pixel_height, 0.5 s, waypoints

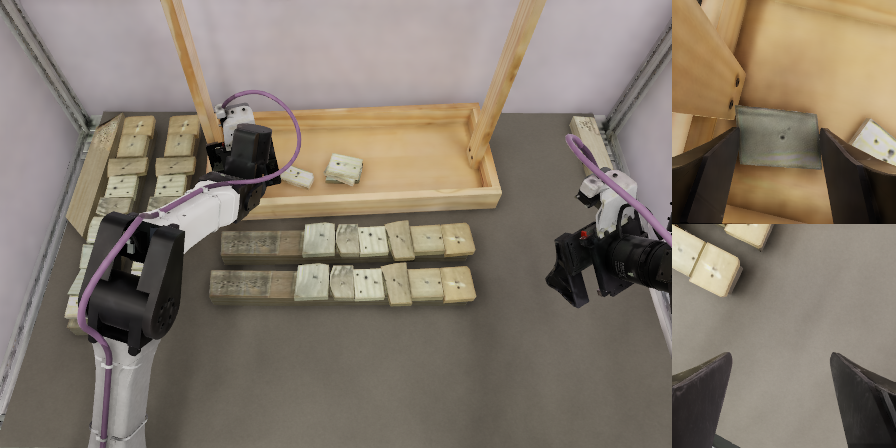R 342 677 328, -35 72 60, 87 0 50, 80. L -183 832 611, -22 57 79, 96 0 27, 67. Camera 875, -1 86 51, 100 1 0

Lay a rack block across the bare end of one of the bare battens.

R574265198500500500501 L242151121505502498459
